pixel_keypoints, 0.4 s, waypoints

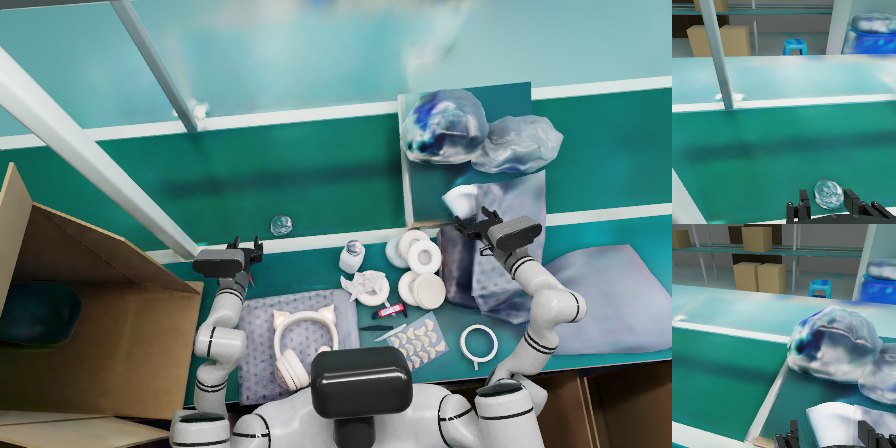R 322 -16 1122, -27 -52 81, 94 -32 11, 64. L -213 45 1136, 1 -53 85, 100 -1 -2, 42. Camera 1272, -1 -34 -94

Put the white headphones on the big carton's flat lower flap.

L424576453443561474420563474
